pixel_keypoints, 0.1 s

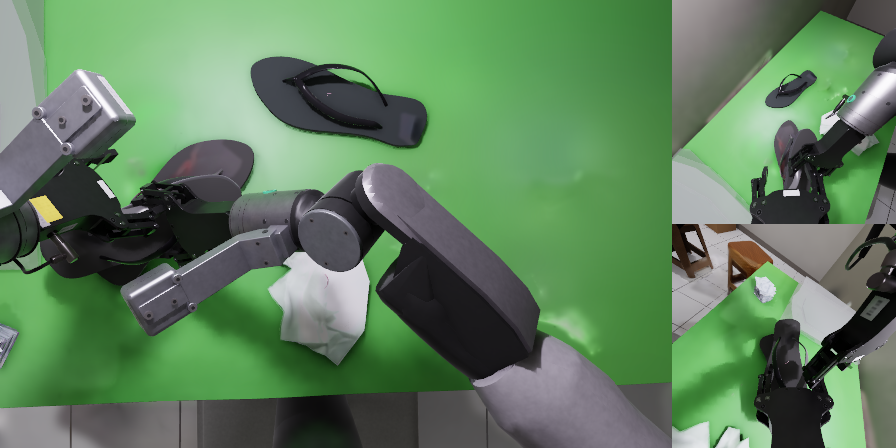R -202 3 569, -82 2 57, -29 -88 -39, 59. L -216 -40 523, 27 -26 93, 62 78 4, 69. Camera 689, 9 -2 -100

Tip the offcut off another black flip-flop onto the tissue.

R392502493325527478310482505 L201484501324494500268389500
